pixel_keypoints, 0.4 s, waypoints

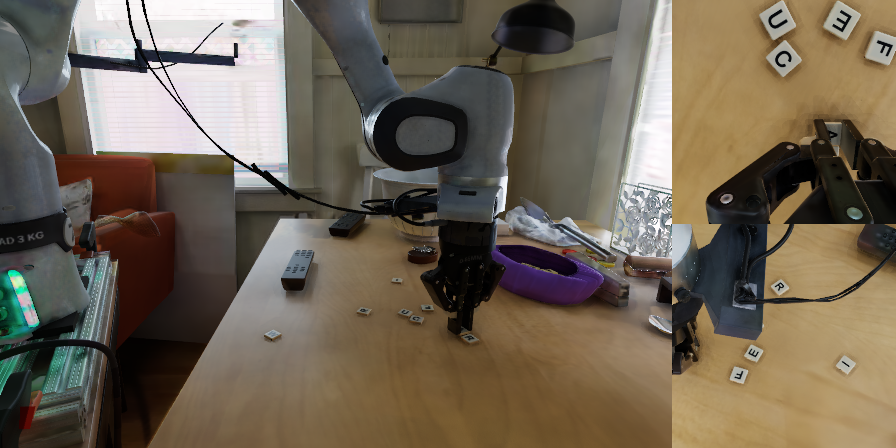R 180 143 607, 0 96 26, 91 -11 40, 17. Camera 316, 0 -96 -27

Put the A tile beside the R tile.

R630530499609653494637642504
